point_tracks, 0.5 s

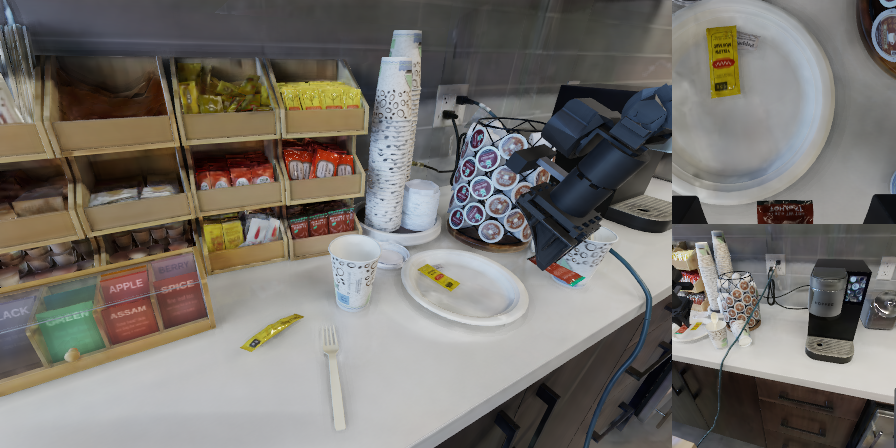R 349 60 539, -24 66 72, 82 -25 51, 32. Camera 400, 2 -89 -46
0: (611.7, 210.1, 0.454)
1: (542.1, 265.6, 0.526)
2: (557.8, 255.8, 0.553)

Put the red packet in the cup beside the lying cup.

0: (729.7, 184.9, 0.390)
1: (611.4, 224.6, 0.487)
2: (629.7, 218.5, 0.506)
